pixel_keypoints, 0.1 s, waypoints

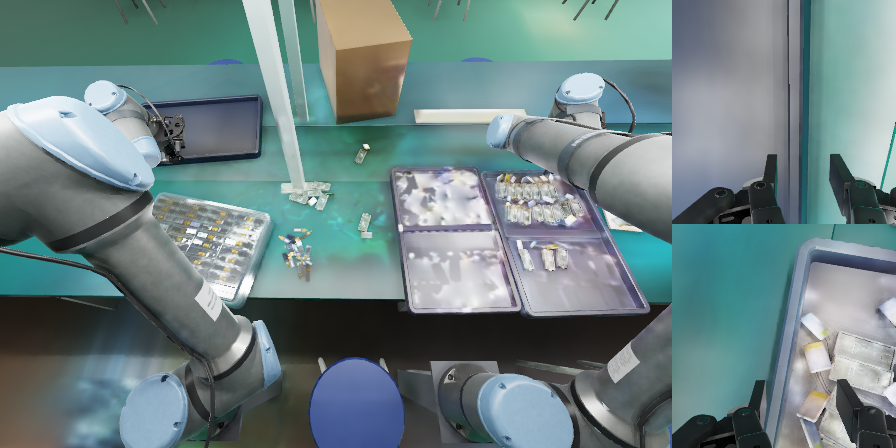R 646 -185 849, 39 34 85, 22 87 -45, 50. L -517 -237 906, -1 14 99, 9 99 -14, 38. Camera 766, -1 -45 -89

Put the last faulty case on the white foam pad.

R659374508646395509659415517 L323369501346408500346380501
